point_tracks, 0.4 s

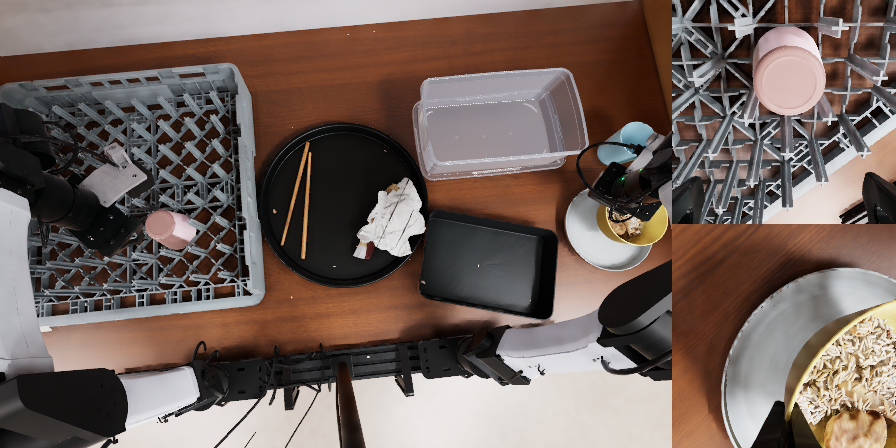R 539 -50 717, 31 7 95, 78 55 -30, 3. L -353 -1 593, 0 20 98, 78 61 -12, 77. Camera 778, 0 -19 -98
0: (638.9, 188.2, 0.603)
1: (603.8, 195.3, 0.720)
2: (615.7, 201.5, 0.713)
10: (66.3, 204.9, 0.476)
11: (141.1, 241.5, 0.587)
12: (98.9, 205.4, 0.599)

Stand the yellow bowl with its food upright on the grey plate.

0: (620.6, 194.9, 0.638)
1: (589.7, 203.3, 0.755)
2: (599.2, 208.6, 0.749)
10: (66.2, 204.7, 0.476)
11: (141.0, 241.4, 0.587)
12: (98.8, 205.2, 0.599)
